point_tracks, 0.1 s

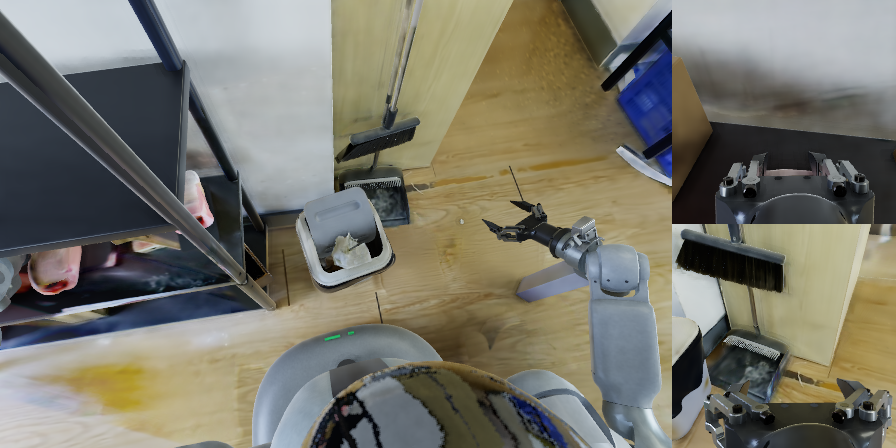R 425 -34 953, -44 -41 80, 84 -50 20, 97. L -659 -25 839, -24 -41 88, 95 -30 12, 45. Camera 1252, 0 -36 -93
0: (538.1, 230.6, 0.858)
1: (480.9, 222.2, 0.941)
2: (514.1, 200.2, 0.965)
10: (24.7, 236.3, 0.734)
11: (66.1, 209.2, 0.843)
12: (36.7, 217.4, 0.836)

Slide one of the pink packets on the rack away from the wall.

10: (26.5, 251.6, 0.722)
11: (68.4, 222.0, 0.831)
12: (38.8, 230.4, 0.824)
